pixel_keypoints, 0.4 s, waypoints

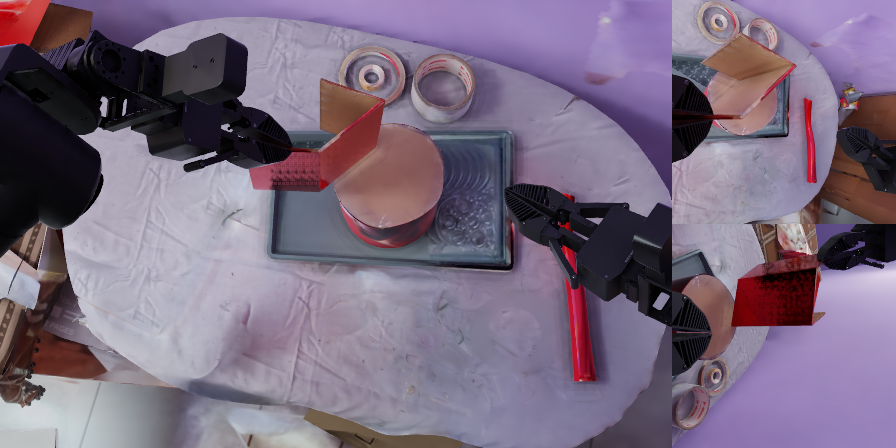R 195 -26 979, -75 -47 47, 61 -77 20, 0. L -64 -79 939, 66 21 72, -4 97 -25, 3. Camera 1182, 0 -25 -97

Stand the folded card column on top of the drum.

R777544500 L472338501550402502551376501
